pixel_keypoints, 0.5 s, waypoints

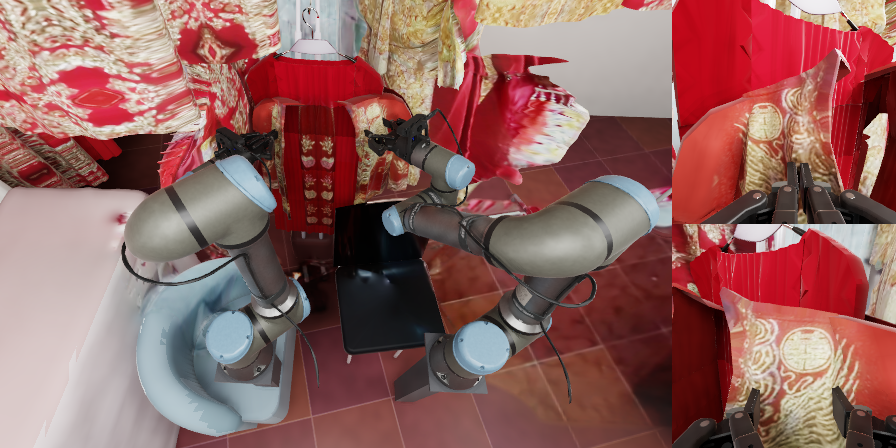R 114 -286 1000, -62 -56 55, 77 -58 28, 63. L -185 -268 1019, 64 -60 48, 77 51 -38, 6. Camera 1896, 1 -52 -85

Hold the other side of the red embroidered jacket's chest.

R568381501533361507544350496 L408397502441369504437365500
